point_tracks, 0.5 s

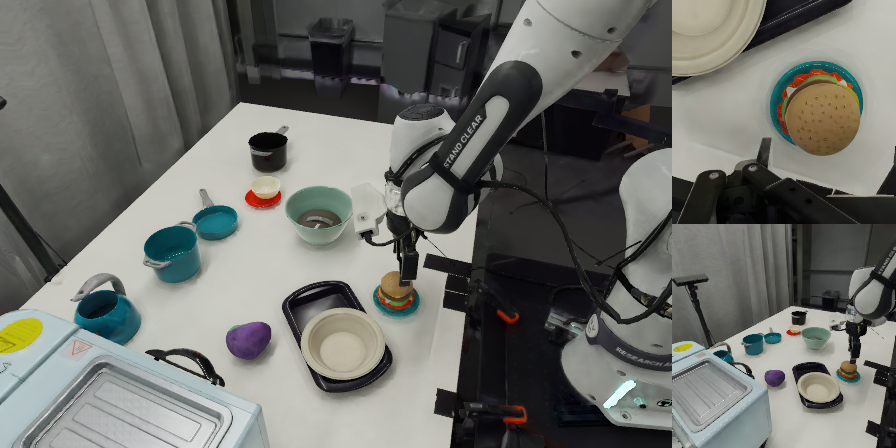R 131 91 892, 1 76 65, -2 -65 76, 88. Camera 751, 0 -76 -65
0: (406.6, 223.7, 0.814)
1: (404.7, 289.0, 0.851)
2: (397.4, 250.4, 0.933)

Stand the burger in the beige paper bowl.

0: (407.1, 229.6, 0.818)
1: (405.0, 294.2, 0.856)
2: (397.7, 255.0, 0.937)
